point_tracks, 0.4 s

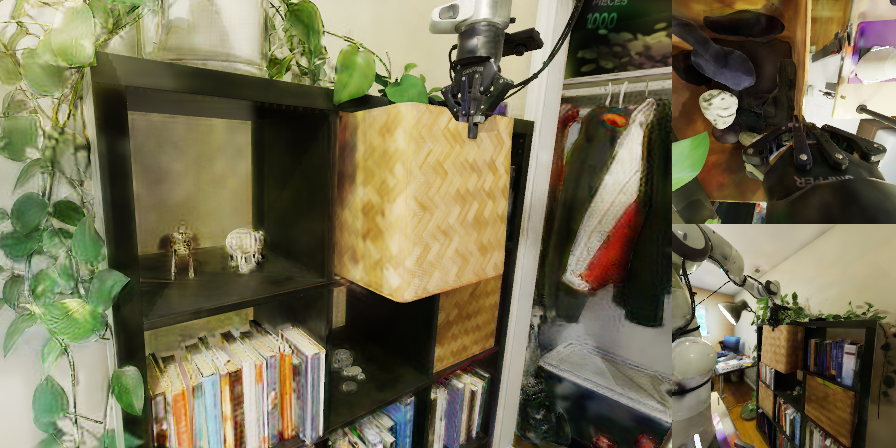R 240 -165 642, -4 98 18, 58 17 -80, 6. Camera 257, 3 -98 -19
0: (477.9, 60.0, 0.620)
1: (464.2, 131.9, 0.652)
2: (477.0, 131.4, 0.632)

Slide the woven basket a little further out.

0: (475.0, 60.7, 0.625)
1: (462.7, 131.9, 0.656)
2: (472.5, 131.6, 0.640)
